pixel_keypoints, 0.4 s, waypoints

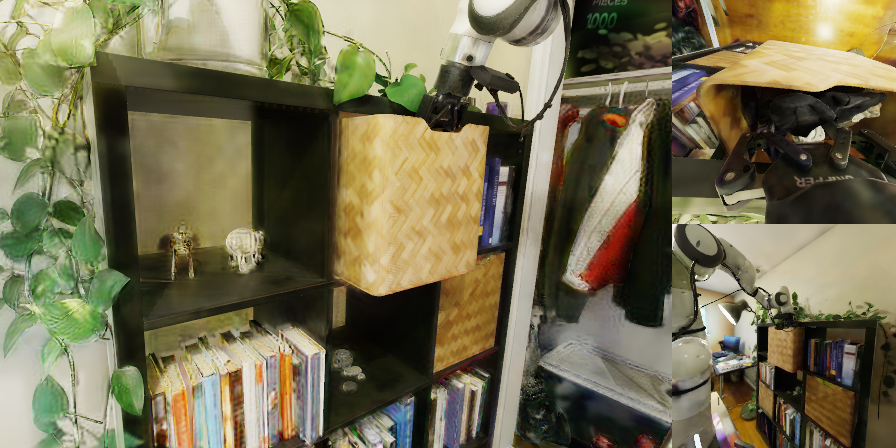R 208 -171 792, -24 86 44, -73 14 -67, 86. Camera 257, 3 -98 -19

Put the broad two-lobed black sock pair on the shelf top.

R610308510595390484585390537
